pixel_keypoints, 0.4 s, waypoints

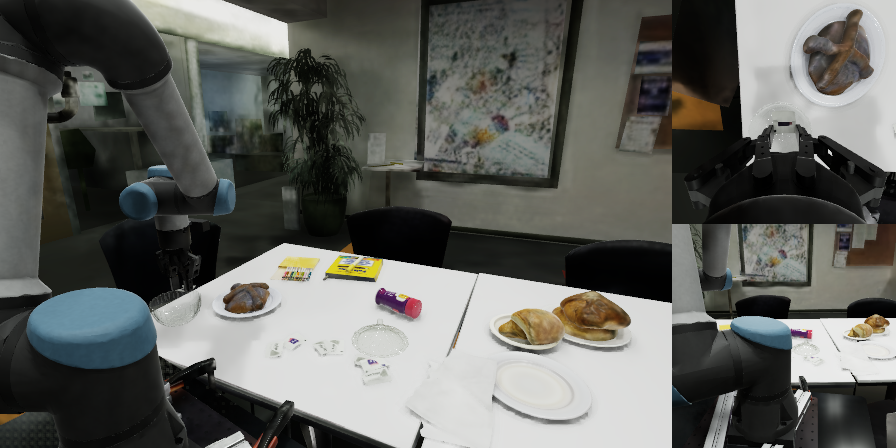R -398 156 993, 2 96 27, 92 9 -38, 35. Camera 512, -2 -96 -28

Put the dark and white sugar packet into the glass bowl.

R331529483336595477341596491
